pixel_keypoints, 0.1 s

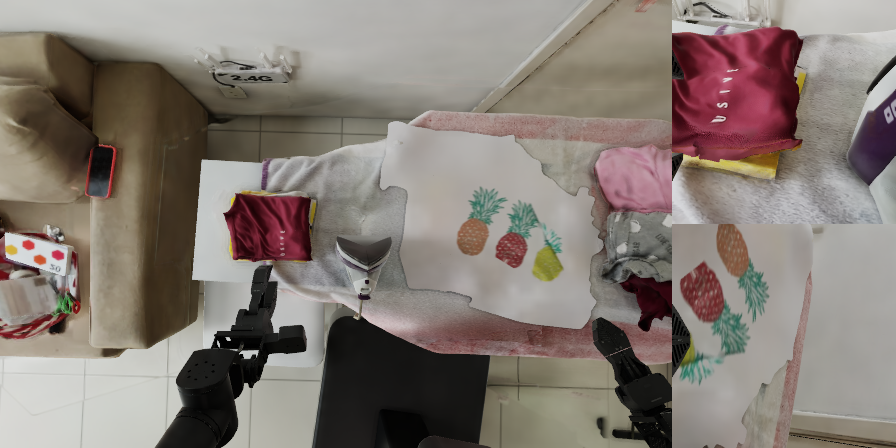R 575 219 930, -32 -83 46, 94 -35 2, 0. L -151 119 962, 7 -62 78, 12 78 61, 48. Camera 1089, 0 -4 -100

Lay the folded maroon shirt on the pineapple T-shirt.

R797731500758652500766647500 L422637497431590497428561502
